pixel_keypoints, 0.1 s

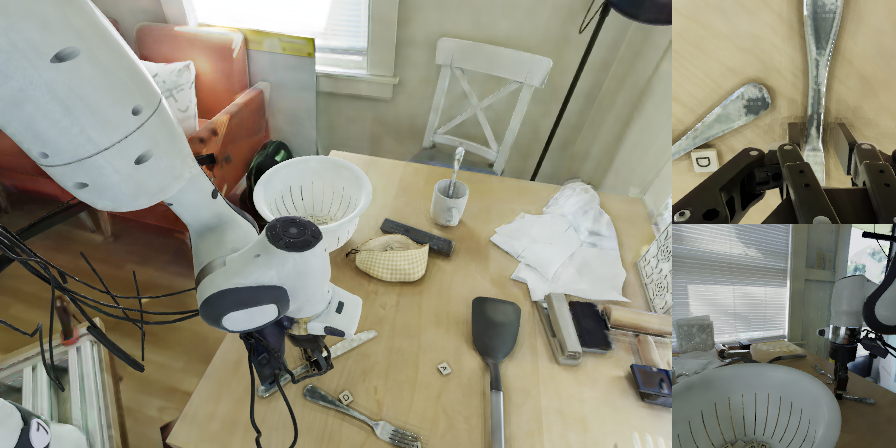R -46 255 702, 2 72 70, -50 -59 63, 30. Camera 688, -2 -72 -70

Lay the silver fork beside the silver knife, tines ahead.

R475650448485721455475687454
